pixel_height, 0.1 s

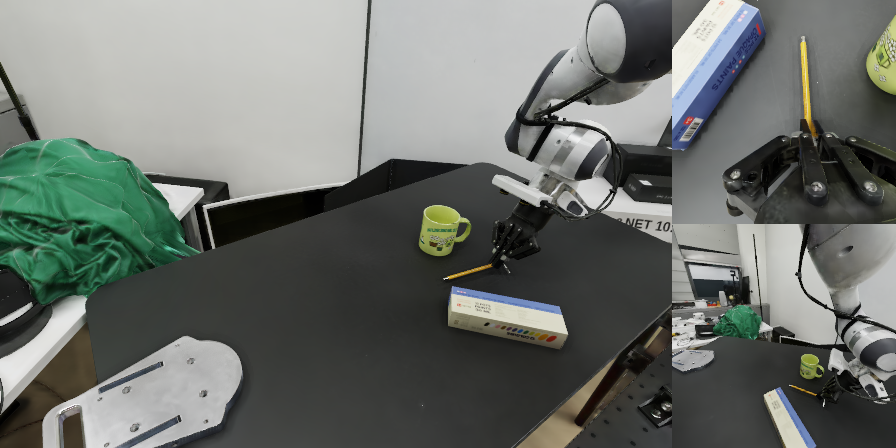R 383 563 685, -48 83 -27, -30 14 95, 7. Camera 588, 1 56 83, 100 -2 0

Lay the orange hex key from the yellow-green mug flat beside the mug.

R493261021501502501493
